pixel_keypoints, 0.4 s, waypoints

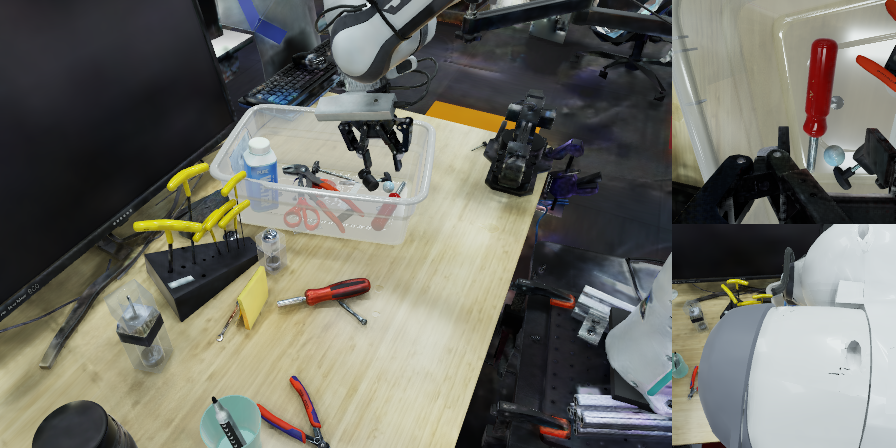R 91 -113 984, 23 79 58, -89 -7 45, 57. Camera 690, 0 -74 -67

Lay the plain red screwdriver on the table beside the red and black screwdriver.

R535400560563478554537475548
